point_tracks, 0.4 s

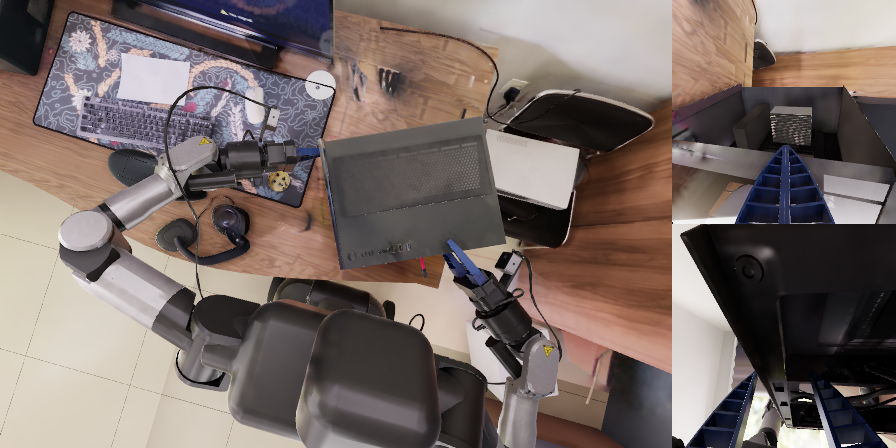R 231 46 709, -61 -79 -6, -7 -1 100, 55. L -28 -171 813, 96 -14 23, 22 -8 -97, 0. Camera 1076, 0 -6 -100
0: (479.1, 289.9, 0.715)
1: (452.9, 247.2, 0.671)
2: (438.8, 244.4, 0.746)
10: (274.5, 157.9, 0.786)
11: (325.1, 152.0, 0.804)
12: (323.6, 154.3, 0.823)

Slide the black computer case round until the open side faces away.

0: (478.3, 294.1, 0.711)
1: (449.4, 251.4, 0.671)
2: (436.6, 249.2, 0.746)
10: (271.7, 171.9, 0.783)
11: (322.9, 167.1, 0.799)
12: (321.5, 169.1, 0.819)
